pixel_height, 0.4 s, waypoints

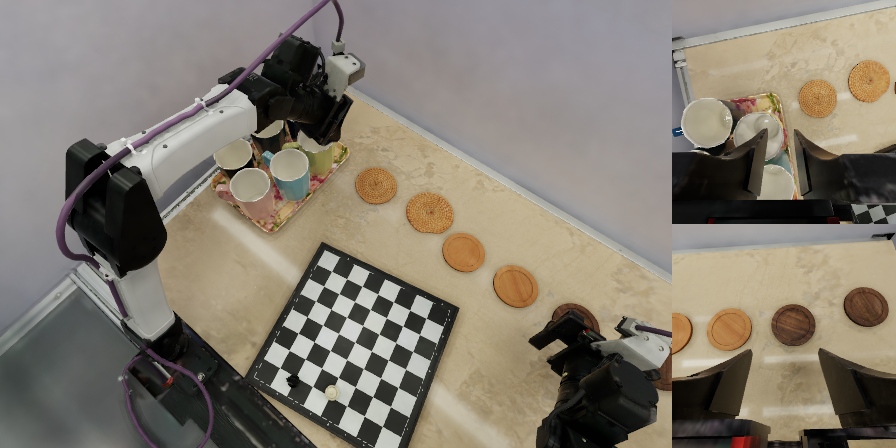R 420 671 79, 59 46 67, 75 0 -66, 88. L -14 594 487, 55 70 45, 65 -1 -76, 35. Camera 762, -1 91 42, 100 1 0

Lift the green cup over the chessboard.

R577342091500500500501 L331147106499500500499
